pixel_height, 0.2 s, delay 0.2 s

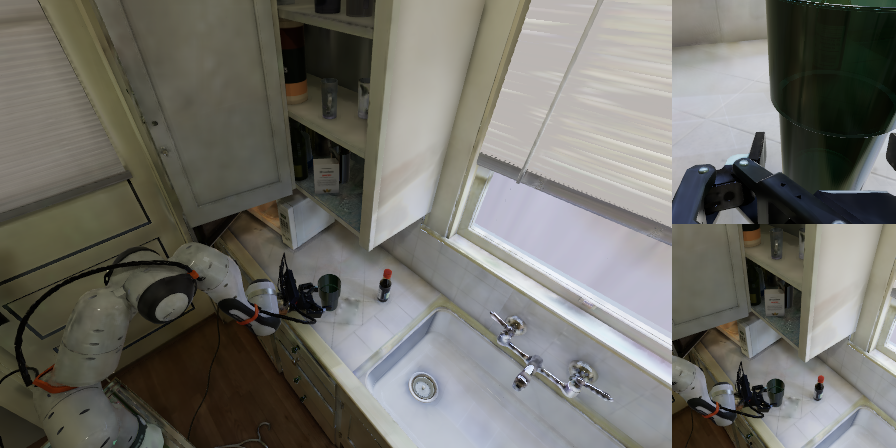R -33 1023 721, 92 26 31, 32 0 -95, 88. Camera 1074, 0 66 75, 100 0 0

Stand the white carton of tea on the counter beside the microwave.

R306291108500492500499
